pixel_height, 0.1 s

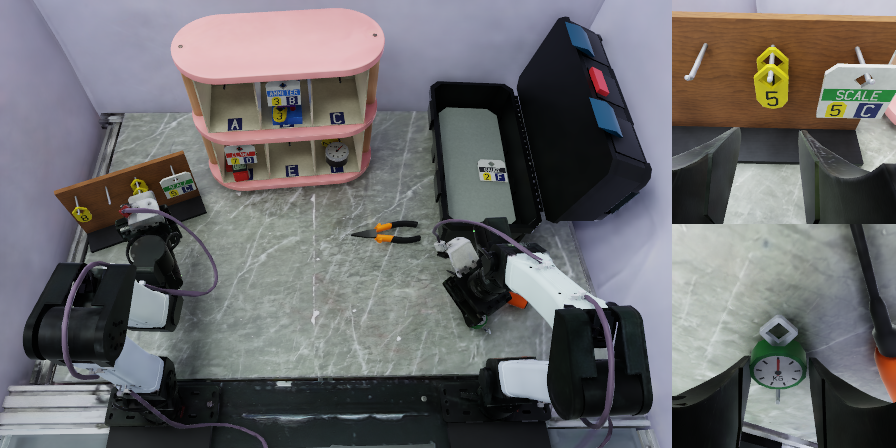R 304 945 364, -9 99 14, 82 0 57, 40. L -363 838 530, -42 3 91, 91 0 42, 41. Camera 961, 2 85 52, 100 -2 0

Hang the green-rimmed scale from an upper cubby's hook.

R476309040501506501460 L147213123500500500501
